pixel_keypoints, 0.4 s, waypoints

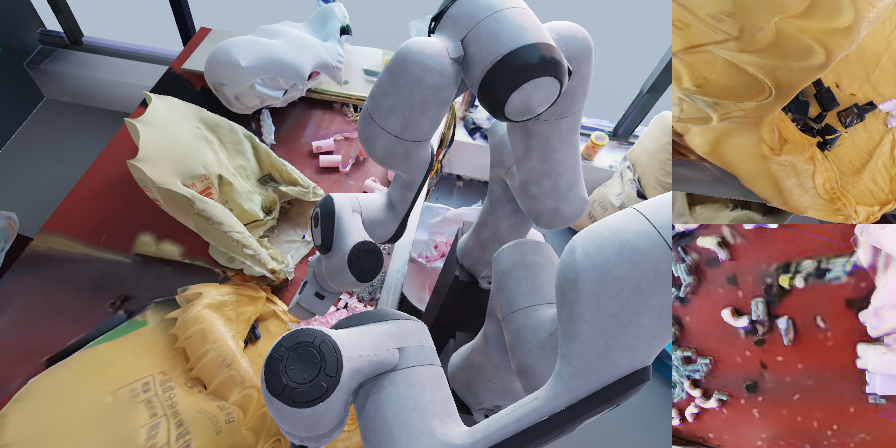R -59 118 1037, -39 20 90, -46 80 -38, 17. L -27 276 643, 0 54 84, 19 -83 53, 78. Camera 1002, 0 -54 -84

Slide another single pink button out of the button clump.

R487590497472588498461611494 L476770500487744500473853500
